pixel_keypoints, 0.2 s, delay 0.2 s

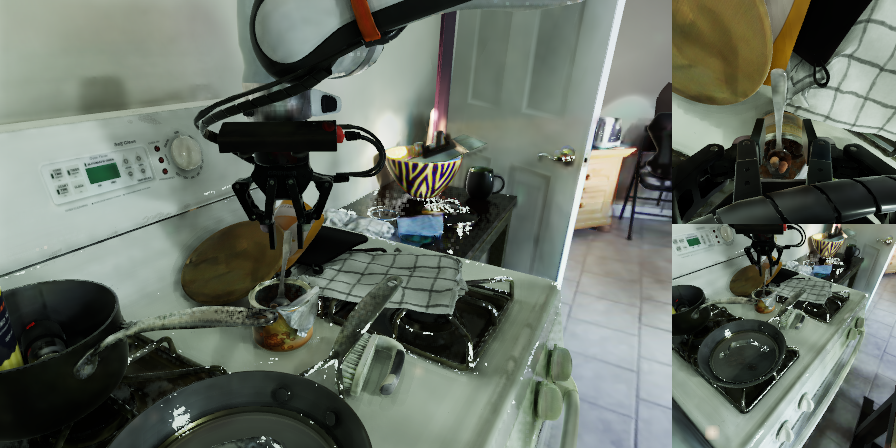R -70 22 657, 2 94 35, 100 -2 -2, 36. Camera 373, 0 -93 -36

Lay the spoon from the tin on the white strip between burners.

R448429514430549515472550516
